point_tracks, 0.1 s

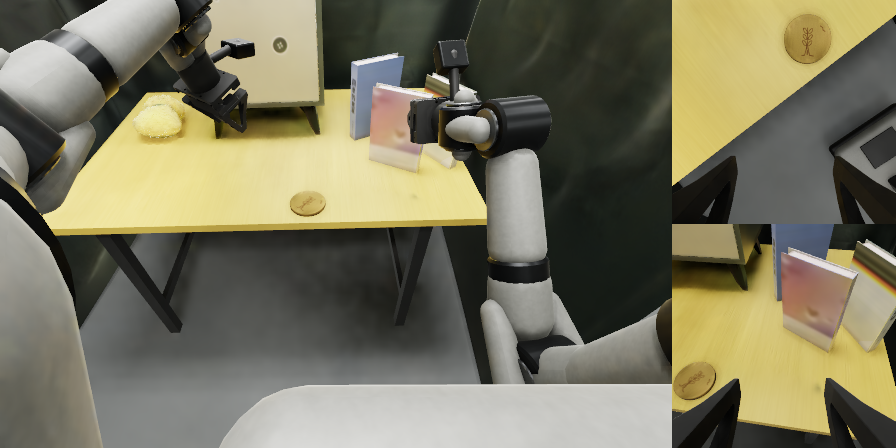R 160 -192 598, -15 -34 93, 98 -13 12, 52. L -200 -194 625, 19 46 87, 81 43 -40, 60. Base. Camera 614, 0 -70 -72
0: (458.0, 121.2, 0.487)
1: (405.9, 119.2, 0.594)
2: (443.9, 115.5, 0.602)
10: (194.2, 65.5, 0.521)
11: (244.7, 127.7, 0.609)
12: (215.5, 114.8, 0.641)
base: (0.000, 0.000, 0.000)

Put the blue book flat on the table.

0: (457.9, 121.0, 0.487)
1: (405.6, 119.3, 0.594)
2: (444.2, 115.5, 0.602)
10: (194.2, 65.5, 0.521)
11: (244.8, 127.9, 0.609)
12: (215.4, 114.8, 0.642)
base: (0.010, 0.001, -0.010)
